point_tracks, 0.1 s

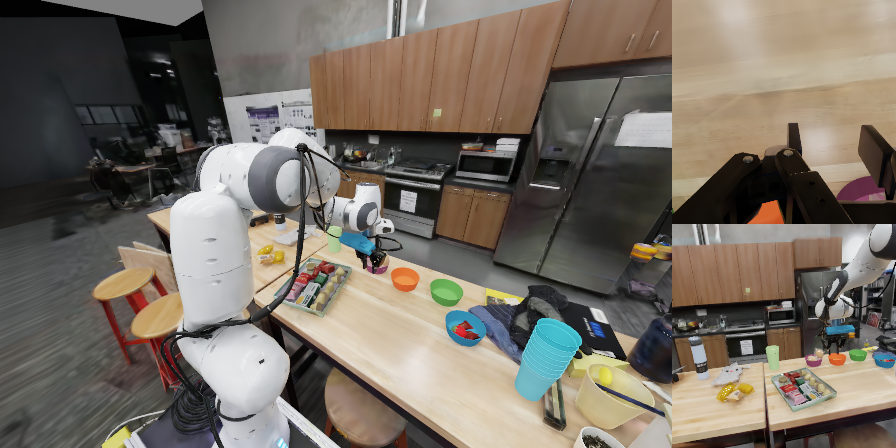R 132 174 905, 8 90 44, -69 -26 67, 43. Camera 701, -5 -90 -44
0: (369.0, 241.9, 0.853)
1: (376.2, 271.6, 0.884)
2: (363.4, 265.2, 0.926)

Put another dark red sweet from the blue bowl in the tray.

0: (379.0, 243.6, 0.819)
1: (384.7, 274.8, 0.850)
2: (371.5, 267.4, 0.894)
